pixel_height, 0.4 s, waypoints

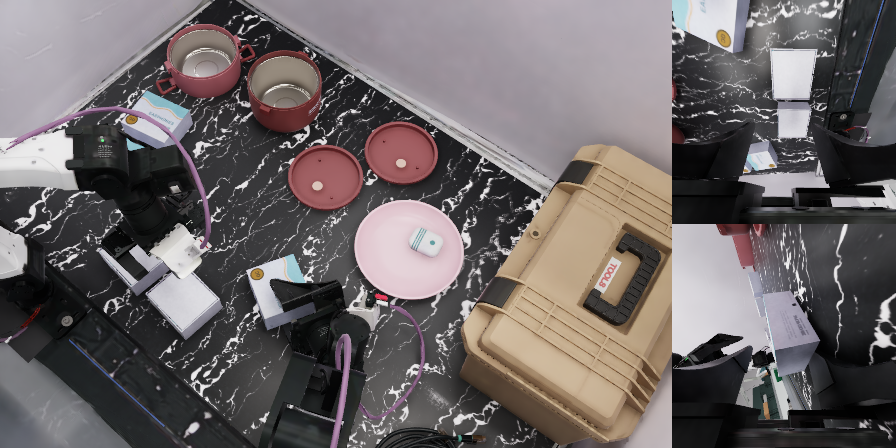R -58 1083 403, -38 35 85, 14 94 -32, 86. L -255 990 461, 22 95 -23, -70 -1 -71, 91. Camera 1131, 3 89 45, 100 -3 0

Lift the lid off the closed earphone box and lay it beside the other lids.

R288312046499500500501 L161246141500500500501
